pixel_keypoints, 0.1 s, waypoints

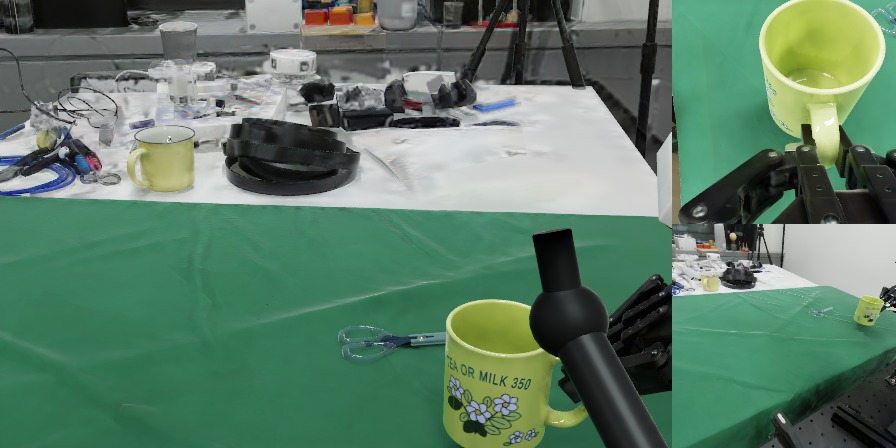R 190 120 654, -66 56 49, 32 -38 87, 18. Camera 464, 0 -92 -40

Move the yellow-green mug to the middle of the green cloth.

R870597488741728500742707477
